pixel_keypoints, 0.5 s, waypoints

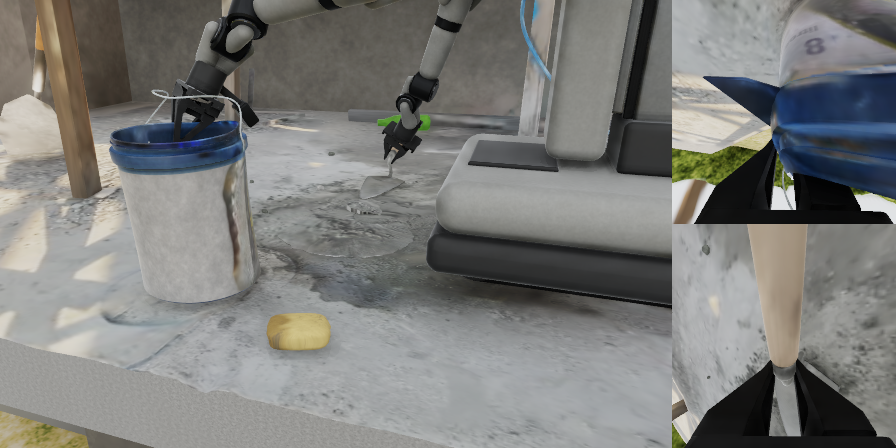R 156 -189 1524, -32 62 72, 82 56 -11, 21. L -271 -147 913, -46 88 14, 44 36 -82, 16. Camera 429, 0 -94 -35

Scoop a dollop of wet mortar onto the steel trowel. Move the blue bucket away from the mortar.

R576363453553409453559415455 L374288506349391488340374522
